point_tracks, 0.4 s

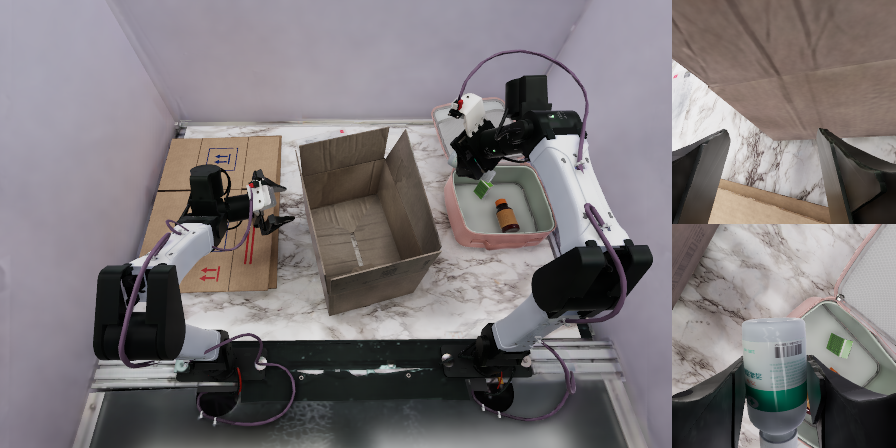R 297 -141 791, -36 -6 93, 67 -71 22, 45. L -122 -48 837, 91 -19 37, 27 95 -18, 74. Camera 854, 0 -49 -87
0: (508.5, 156.0, 0.680)
1: (456.9, 172.1, 0.784)
2: (473.6, 153.3, 0.798)
10: (235.7, 212.9, 0.792)
11: (290.7, 222.4, 0.828)
12: (281.2, 186.1, 0.845)

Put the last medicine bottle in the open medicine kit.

0: (520.5, 164.2, 0.702)
1: (472.4, 169.7, 0.809)
2: (477.0, 163.5, 0.812)
10: (237.3, 221.4, 0.790)
11: (292.2, 229.5, 0.833)
12: (283.1, 190.8, 0.827)
